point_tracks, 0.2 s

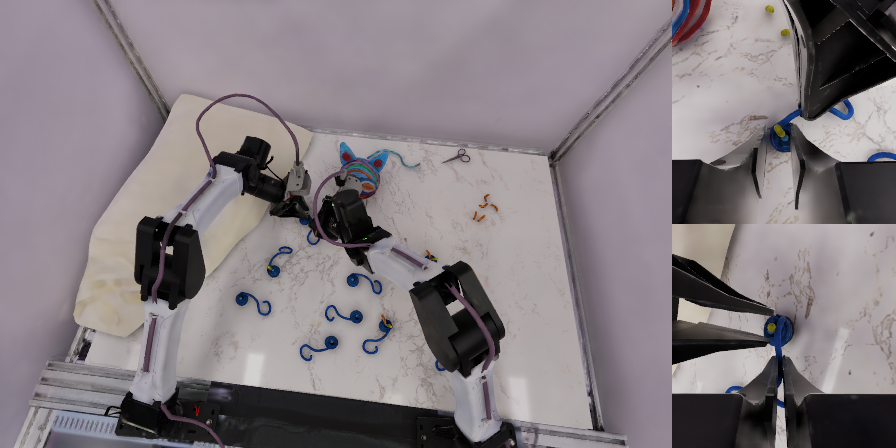R -55 -4 918, -51 -34 79, 81 12 57, 4. L -79 -33 923, 84 33 44, -13 89 -44, 19. Camera 864, 1 -44 -90
0: (338.7, 240.1, 0.823)
1: (310.1, 221.6, 0.911)
2: (318.2, 222.9, 0.925)
10: (261.0, 193.7, 0.871)
11: (303.5, 217.9, 0.915)
12: (306.0, 204.4, 0.932)

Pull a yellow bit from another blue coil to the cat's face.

0: (338.7, 240.1, 0.823)
1: (310.8, 221.8, 0.913)
2: (317.5, 222.8, 0.924)
10: (262.0, 194.8, 0.875)
11: (304.1, 219.1, 0.919)
12: (306.6, 205.5, 0.936)
